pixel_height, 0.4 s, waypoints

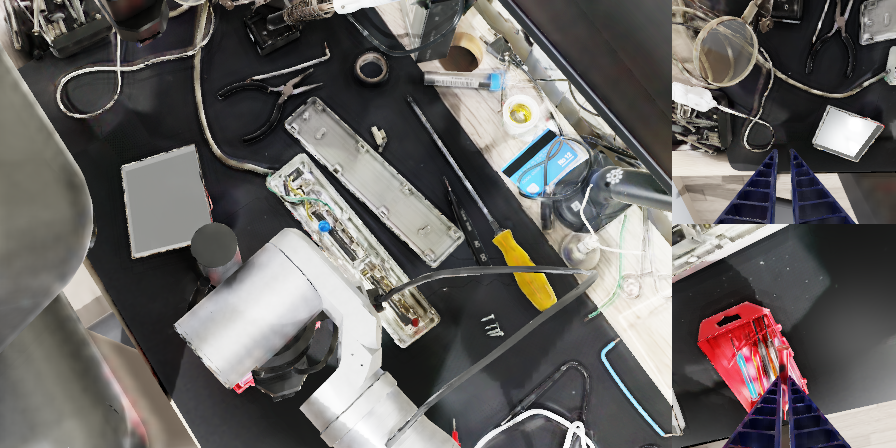R -72 897 88, 1 100 1, 31 0 -95, 8. L -217 797 421, 0 100 0, 57 0 -82, 15. Camera 951, 0 97 25, 100 0 0

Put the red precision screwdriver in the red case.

R259319051500485500492 L138034154500500500499
